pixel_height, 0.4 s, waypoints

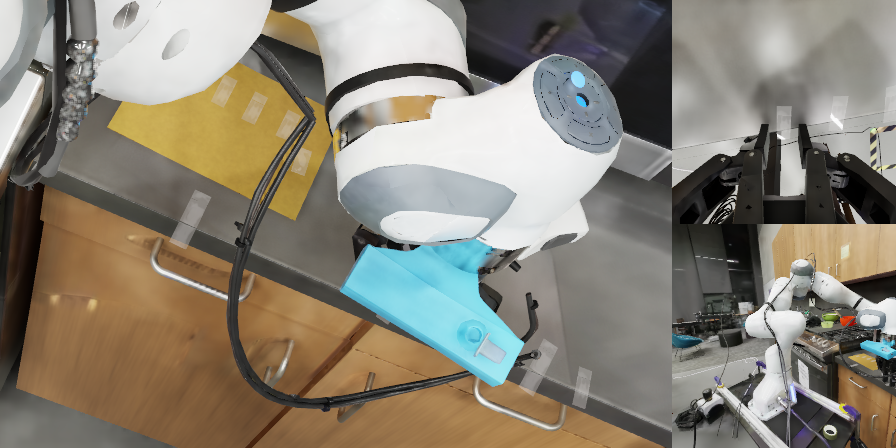R 317 840 349, 1 100 -2, 88 -2 -48, 30. Camera 1008, 27 86 43, 95 -30 0

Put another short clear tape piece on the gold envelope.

R392306156501499501501
